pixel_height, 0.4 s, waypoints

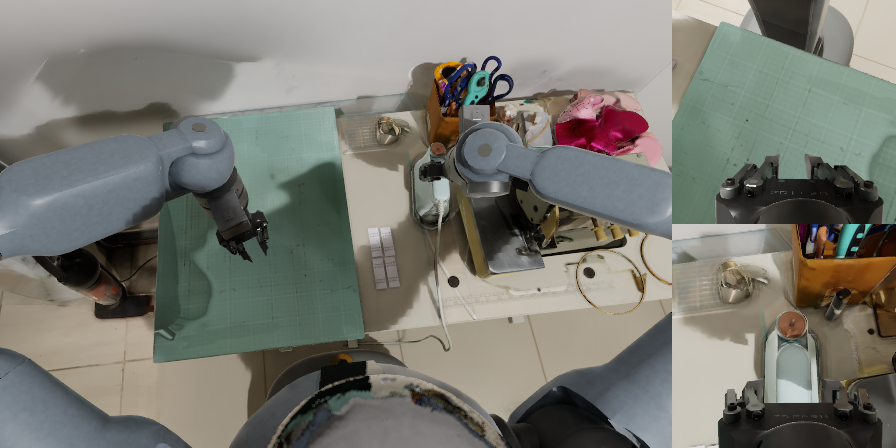R 225 789 400, 1 94 35, 100 0 -2, 64. L -158 779 219, 11 97 -21, -89 0 -46, 28. Camera 893, 0 94 35, 100 0 0

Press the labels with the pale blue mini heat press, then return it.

R440178107500501500501 L258255115500500500501
